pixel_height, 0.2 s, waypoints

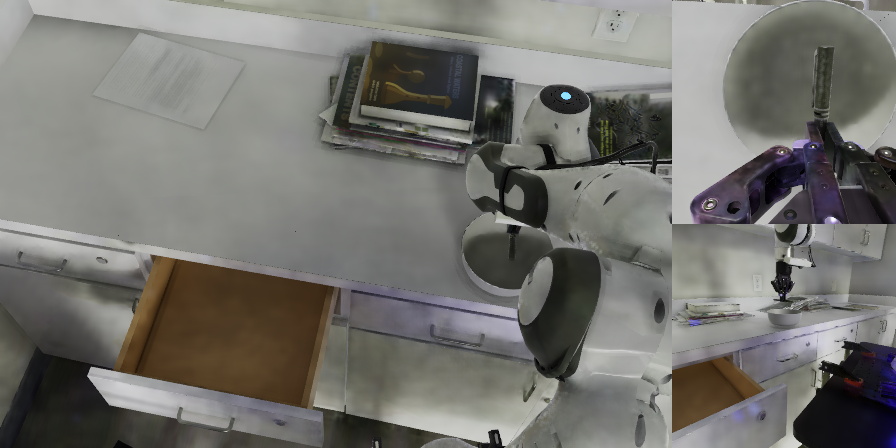R 319 1113 715, 0 100 1, -99 0 16, 9. Camera 1239, 0 84 54, 100 0 0

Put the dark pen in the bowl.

R514232130499502500491
